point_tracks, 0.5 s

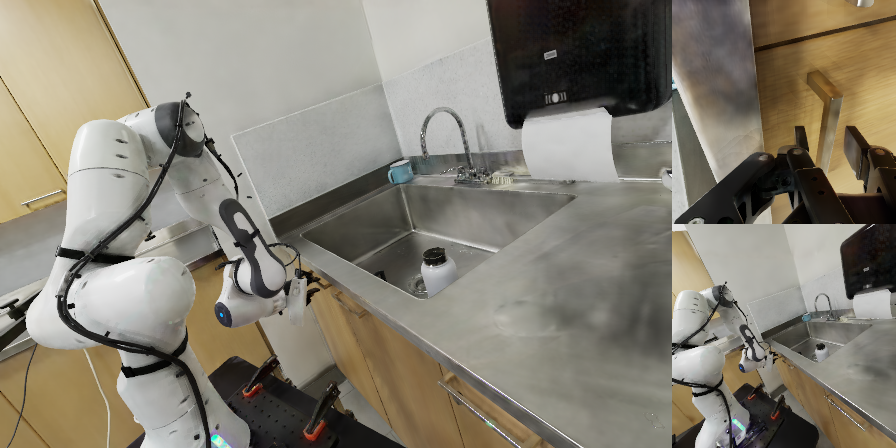R -66 201 1078, 63 -7 77, -6 99 14, 32. Camera 659, -33 -89 -31
0: (289.1, 293.3, 0.985)
1: (316.3, 277.0, 1.074)
2: (315.5, 292.2, 1.082)

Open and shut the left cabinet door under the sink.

0: (294.6, 292.8, 1.000)
1: (321.0, 277.4, 1.090)
2: (320.0, 292.3, 1.097)
